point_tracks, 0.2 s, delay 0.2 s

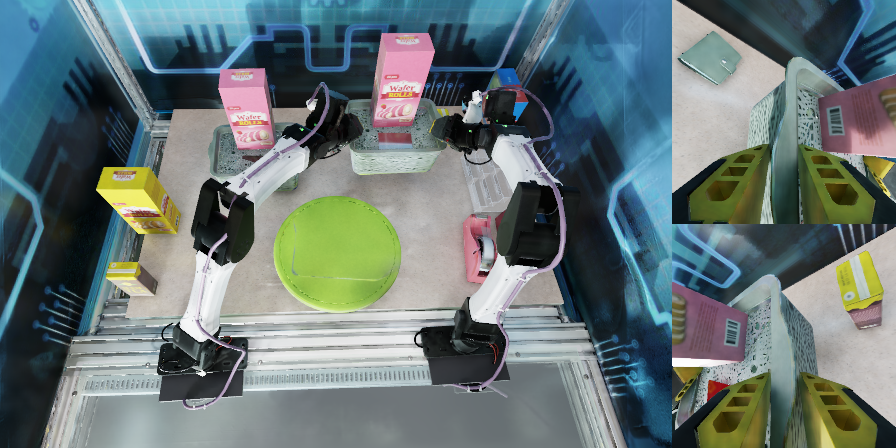R 262 -237 983, -53 -27 80, 76 28 59, 24. L 39 -242 976, 42 -32 85, 77 -37 -51, 25. Camera 931, 2 -48 -87
0: (474.9, 136.5, 0.887)
1: (431.7, 129.1, 0.970)
2: (441.8, 136.2, 0.996)
10: (331.3, 135.9, 0.874)
11: (358.1, 125.9, 0.965)
12: (344.2, 134.5, 0.988)

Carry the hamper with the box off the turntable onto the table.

0: (470.6, 145.1, 0.935)
1: (431.5, 135.7, 1.018)
2: (435.7, 138.1, 1.031)
10: (333.8, 140.5, 0.915)
11: (358.3, 126.6, 1.000)
12: (352.6, 130.1, 1.013)
